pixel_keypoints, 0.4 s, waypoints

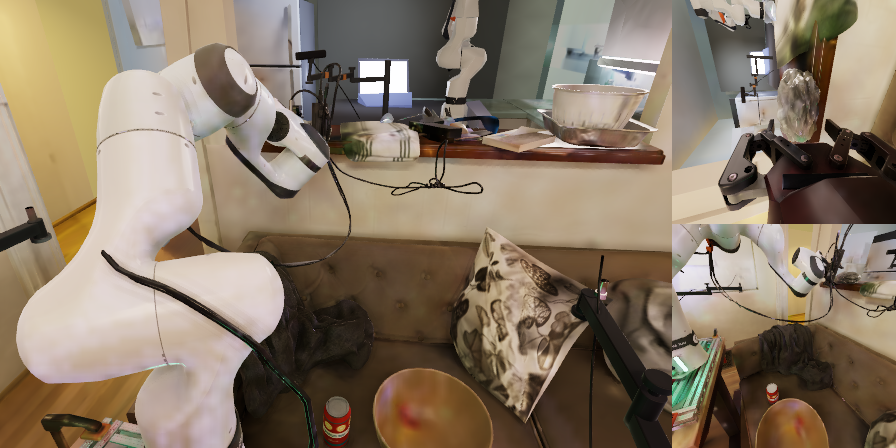R -110 -284 1203, 8 -19 98, -2 98 20, 88. Camera 1072, 0 -90 -44

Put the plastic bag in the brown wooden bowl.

R469367529474337521474389528
